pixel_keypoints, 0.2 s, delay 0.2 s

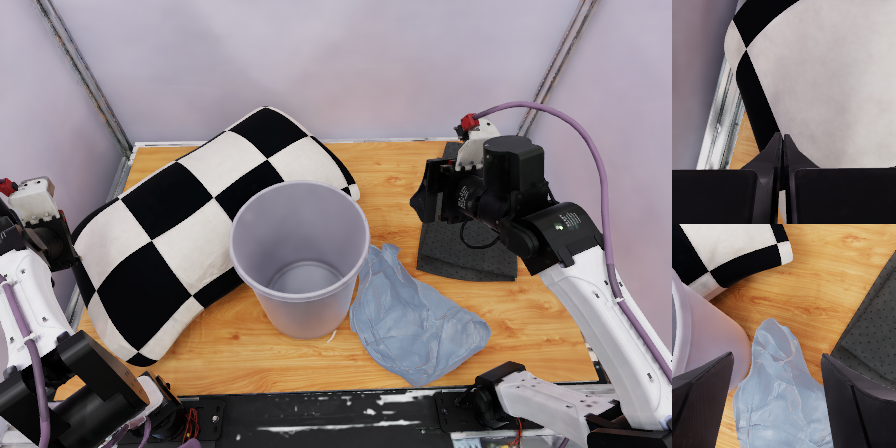R 165 -47 707, -37 -37 85, 93 -15 34, 64. L -501 56 778, -22 -14 96, 95 -24 19, 0. Camera 868, 1 -57 -82

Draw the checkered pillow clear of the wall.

R641498500575464501614455499 L213572505250546505238550506
